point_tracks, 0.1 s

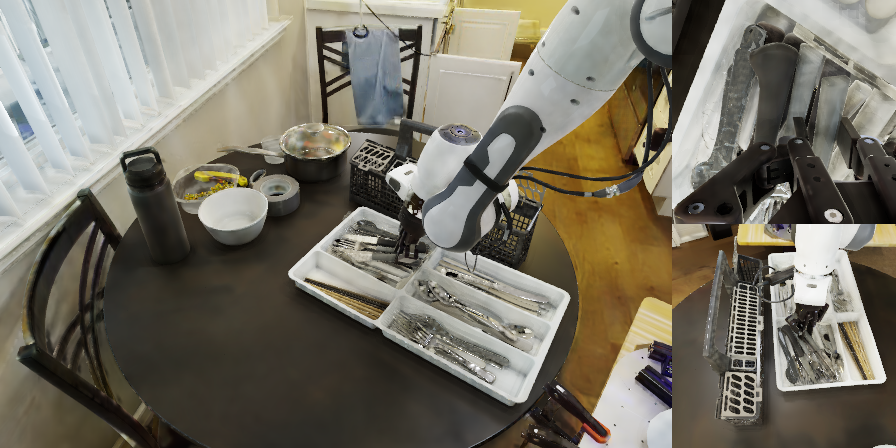R 140 67 1006, -18 62 76, -10 76 -65, 28. Camera 742, -1 -76 -64
0: (416.8, 220.1, 0.914)
1: (399.8, 246.0, 1.021)
2: (399.7, 263.4, 0.990)

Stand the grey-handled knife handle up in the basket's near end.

0: (417.3, 220.8, 0.915)
1: (400.3, 247.3, 1.021)
2: (400.1, 263.6, 0.992)
